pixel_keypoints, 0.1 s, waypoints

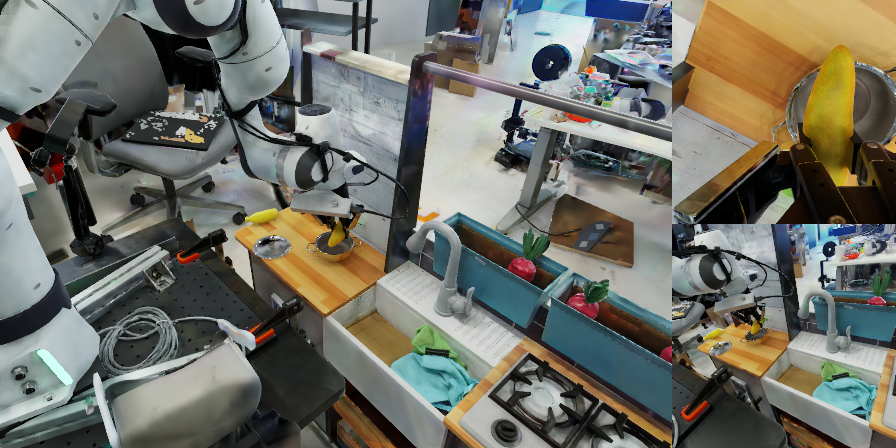R 11 21 1111, 16 72 67, -94 -10 33, 23. Camera 743, 0 -81 -59

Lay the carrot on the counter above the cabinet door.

R490475430502537434494534430
